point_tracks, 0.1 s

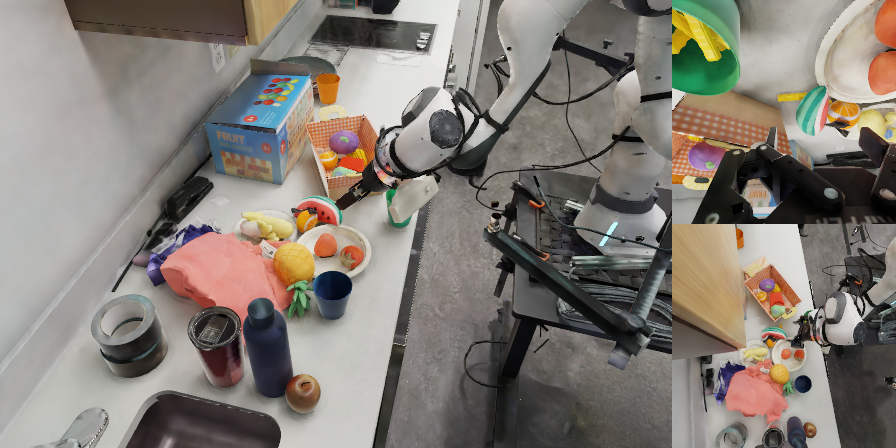R 34 -63 1151, -46 30 84, -66 52 -55, 87. Camera 850, -1 -73 -68
0: (378.2, 177.0, 1.050)
1: (365.2, 185.9, 1.180)
2: (335.7, 208.4, 1.122)

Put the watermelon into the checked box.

0: (374.1, 183.1, 1.060)
1: (359.2, 190.0, 1.188)
2: (331.4, 213.6, 1.129)
